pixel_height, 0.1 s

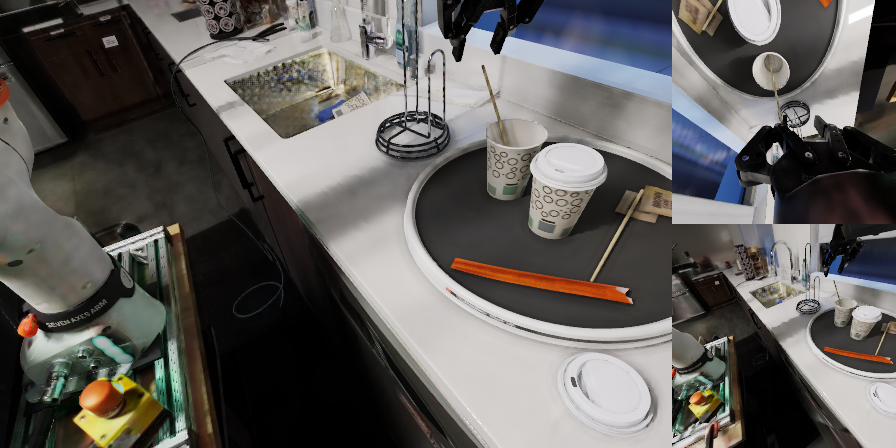R 168 214 556, -7 94 34, -99 -2 -14, 49. Camera 473, -11 68 73, 99 16 0

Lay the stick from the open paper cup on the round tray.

R498061236510484503501
